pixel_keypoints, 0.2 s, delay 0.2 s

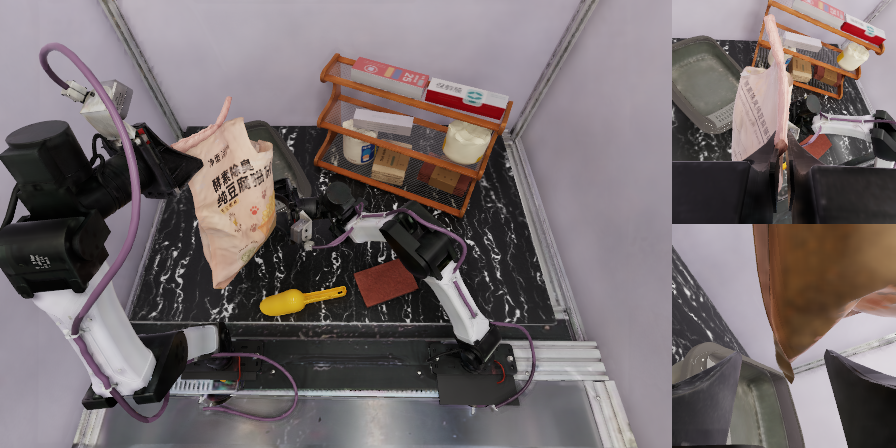R -185 -48 907, -97 11 -23, 7 -75 -66, 75. L -226 -99 574, 40 -61 69, 89 7 -45, 5. Camera 948, -2 -51 -86

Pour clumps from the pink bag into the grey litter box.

R465458478418485474415443475 L294462489357390482348390478
